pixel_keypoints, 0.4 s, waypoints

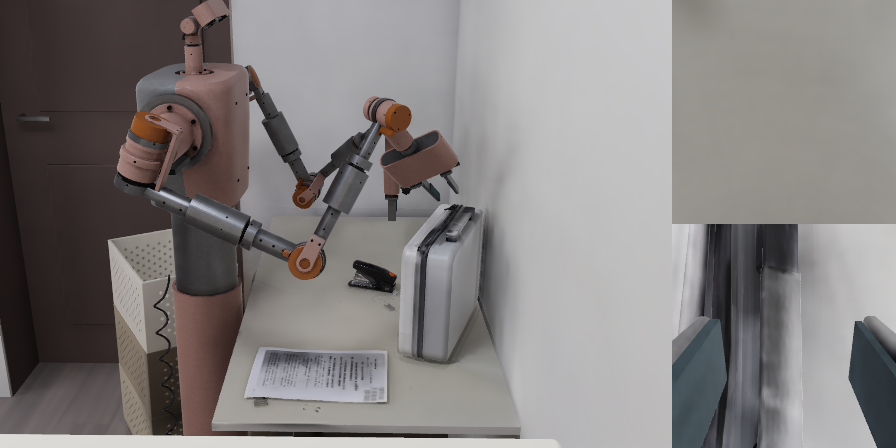R 245 -74 1732, 57 54 62, 82 -34 -46, 40. L 169 -36 2310, 3 94 33, -11 33 -94, 78. Camera 879, 0 -94 -34

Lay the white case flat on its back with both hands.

R585402502602456500622443502 L556425500555490500557475500
